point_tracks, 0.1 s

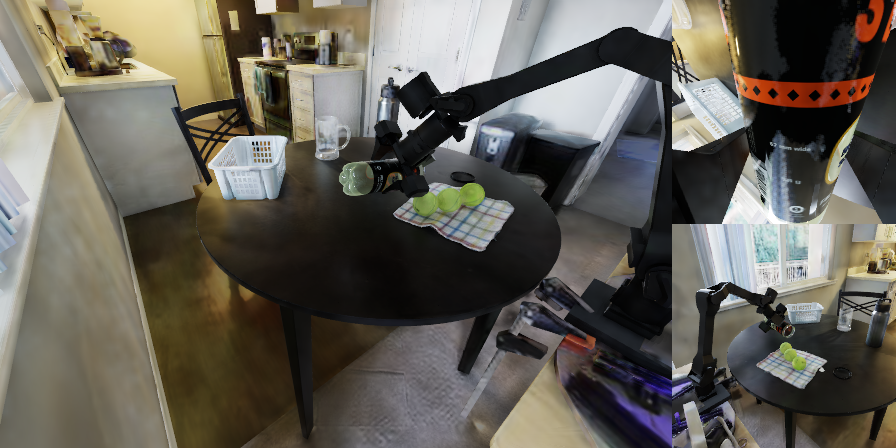R 104 -115 669, -55 42 72, 35 90 -25, 71. Camera 410, 0 -83 -56
0: (417.6, 144.6, 0.582)
1: (372.1, 159.8, 0.681)
2: (386.8, 192.4, 0.657)

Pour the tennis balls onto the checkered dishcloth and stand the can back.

0: (426.4, 152.0, 0.567)
1: (374.6, 162.8, 0.652)
2: (391.8, 192.4, 0.658)
